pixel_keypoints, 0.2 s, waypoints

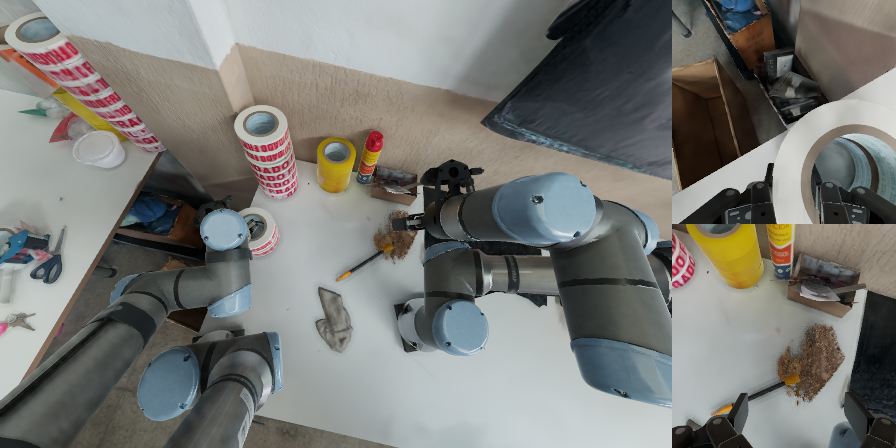R 192 -4 537, -11 5 99, 99 -11 12, 87. L -302 52 681, -32 14 94, 66 -68 33, 34. Camera 751, 7 -38 -92

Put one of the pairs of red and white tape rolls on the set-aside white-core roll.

R606493500557501501596494499 L402522520408523508403530525
